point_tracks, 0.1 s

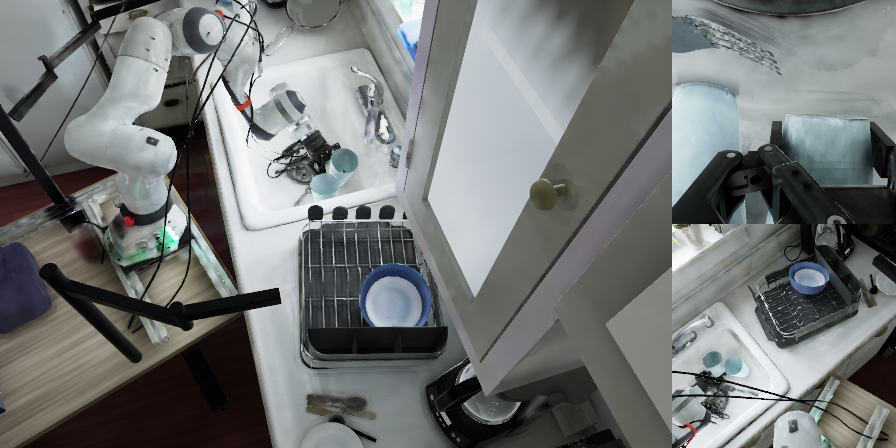R 6 -151 1695, 56 81 14, 70 -56 44, 60. Camera 1201, 0 -54 -84
0: (316.9, 147.2, 1.678)
1: (329.1, 184.3, 1.678)
2: (346.3, 171.5, 1.712)

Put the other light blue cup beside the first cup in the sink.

0: (316.8, 150.3, 1.694)
1: (333.2, 183.8, 1.701)
2: (341.7, 177.6, 1.718)
